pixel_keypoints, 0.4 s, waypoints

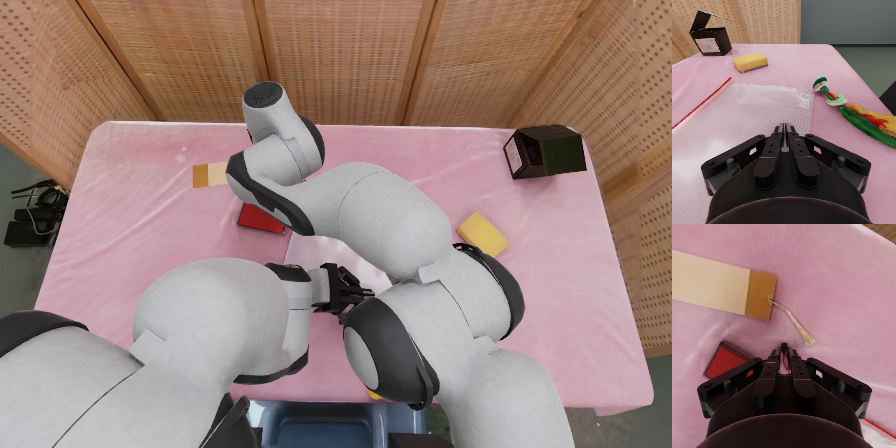R -126 -100 931, 0 37 93, 93 -35 14, 12. L 70 164 837, 82 14 55, 9 93 -36, 5. Camera 862, 1 -37 -93

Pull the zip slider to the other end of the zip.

R443398474432442476468432479 L487602487533634476529580503
